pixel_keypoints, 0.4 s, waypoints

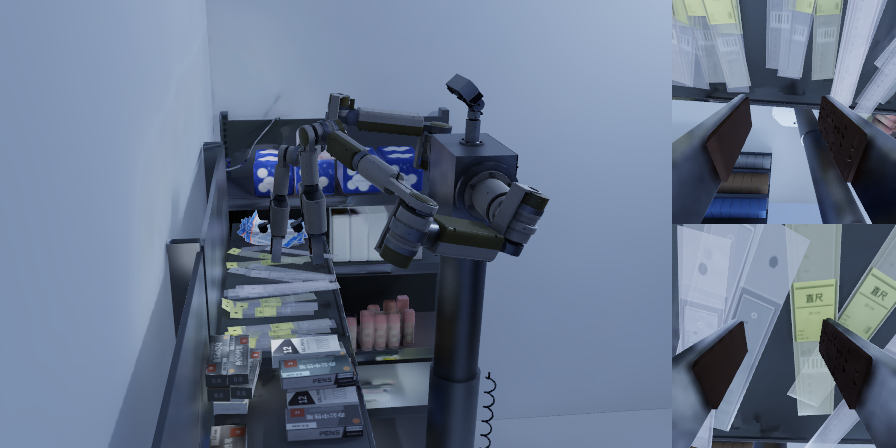R -176 88 1956, -10 94 32, -14 -33 93, 53. L -48 74 1662, 6 93 37, -19 -36 92, 50. Camera 793, 0 -94 -34

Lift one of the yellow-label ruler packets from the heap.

R445487517444552516439536518 L477478502479538500483553504
